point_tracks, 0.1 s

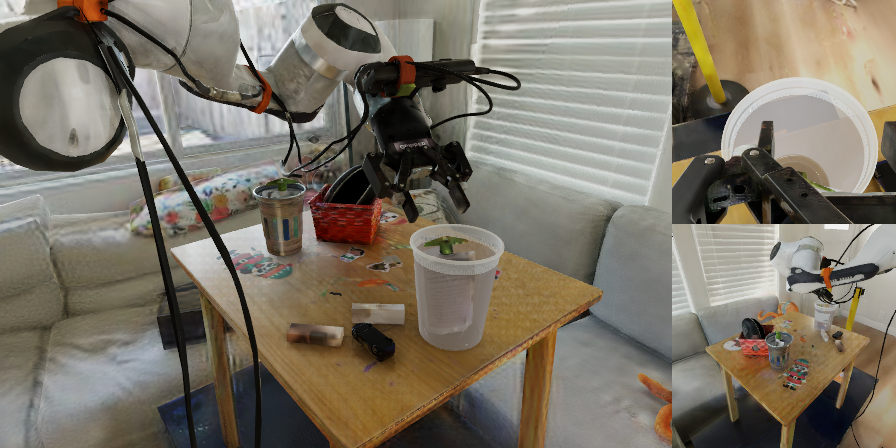R 131 -16 581, 29 84 -46, -94 17 -28, 70. Camera 391, -3 -92 -39
0: (404.9, 140.2, 0.636)
1: (469.2, 205.4, 0.594)
2: (407.3, 217.1, 0.568)

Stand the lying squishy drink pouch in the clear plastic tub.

0: (380.6, 110.3, 0.663)
1: (446.0, 169.7, 0.622)
2: (373.1, 179.7, 0.590)
